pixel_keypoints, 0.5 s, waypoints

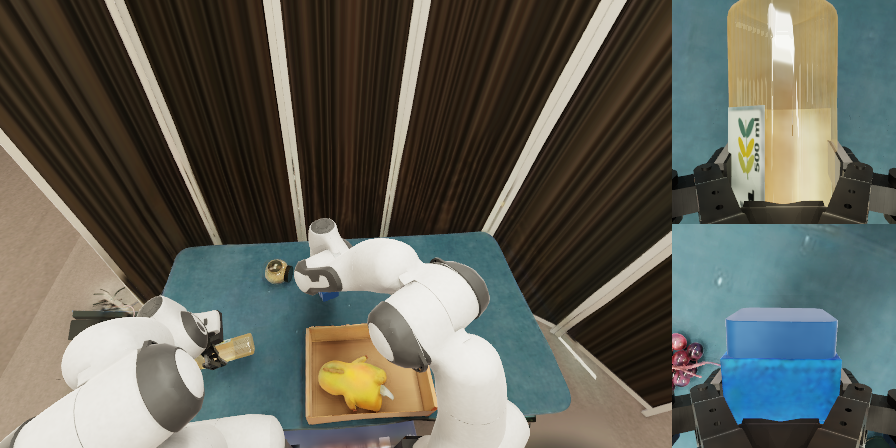R -36 217 1146, 1 65 76, -92 31 -25, 61. L -359 404 997, 26 62 74, 30 68 -67, 57. Camera 1107, -1 -66 -75

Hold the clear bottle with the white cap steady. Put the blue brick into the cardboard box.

R507570399512597402501603411 L359663454385688476379678445
